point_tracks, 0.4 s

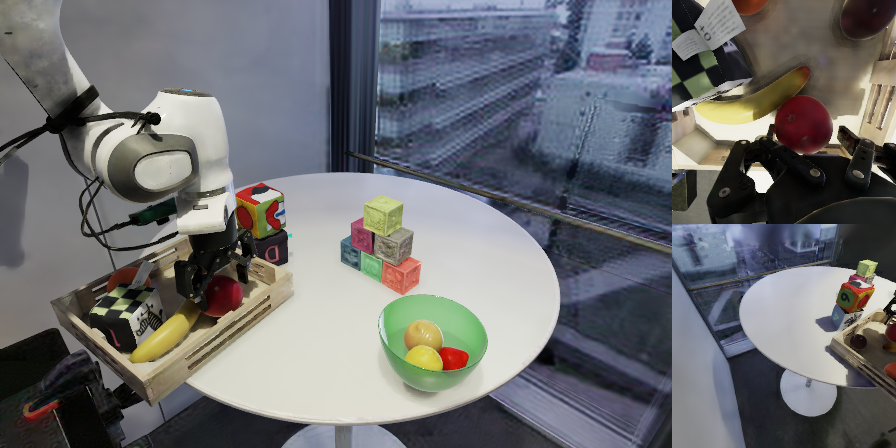R -195 127 692, 1 88 48, 57 -40 72, 88. Camera 483, 0 -88 -48
0: (214.3, 237.2, 0.635)
1: (199.7, 313.5, 0.653)
2: (247.3, 280.8, 0.731)

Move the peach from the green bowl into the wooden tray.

0: (216.6, 223.1, 0.616)
1: (200.6, 301.5, 0.635)
2: (250.2, 269.7, 0.712)
